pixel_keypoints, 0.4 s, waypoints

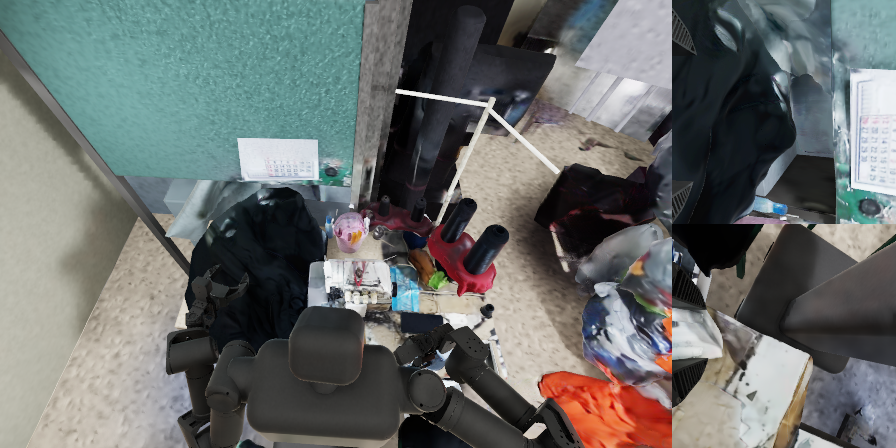R 226 475 1136, -32 64 70, -41 -76 51, 40. L -347 153 1154, 29 -61 73, 95 26 -16, 94. Camera 1232, 1 -56 -83

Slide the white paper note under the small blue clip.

R582689503569719505561698501
